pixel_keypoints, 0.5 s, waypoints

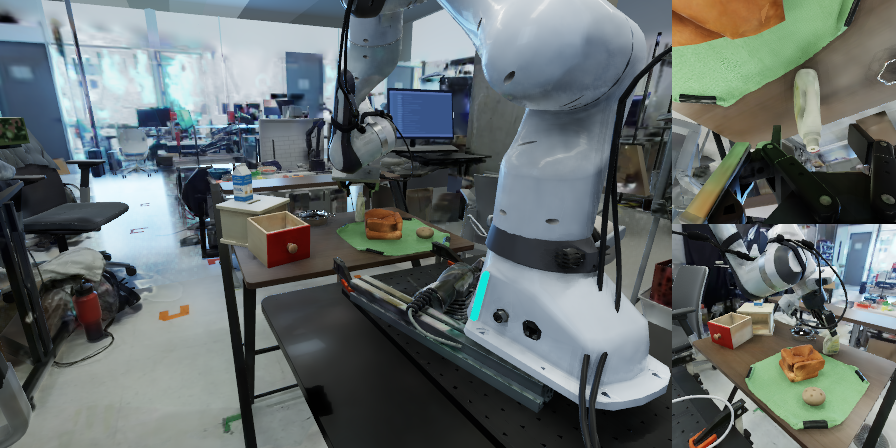R 77 -96 1170, 10 66 75, -98 -5 18, 68. Camera 350, 0 -95 -30

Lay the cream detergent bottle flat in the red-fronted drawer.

R521445533536485531509483530
